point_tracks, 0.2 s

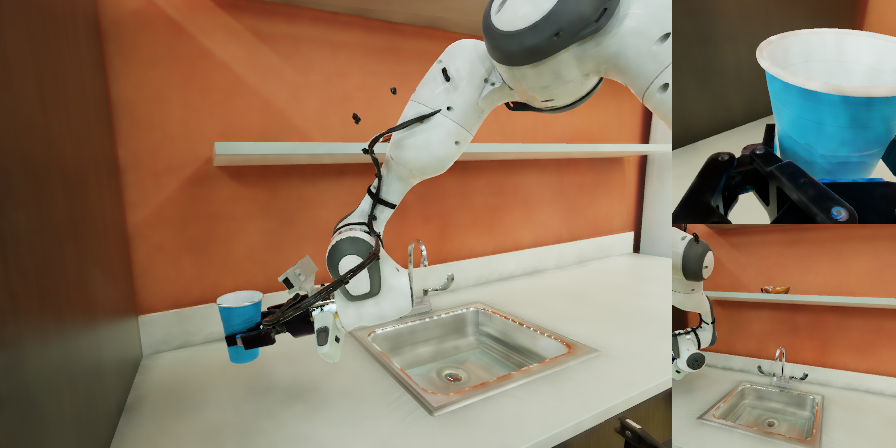R -192 211 644, -94 28 19, 16 -13 98, 71. Camera 421, -5 -99 -13
0: (294.2, 317.7, 0.621)
1: (227.0, 342.3, 0.599)
2: (248.0, 321.4, 0.688)

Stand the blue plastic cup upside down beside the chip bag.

0: (293.5, 317.4, 0.622)
1: (226.4, 341.9, 0.601)
2: (247.5, 320.8, 0.690)
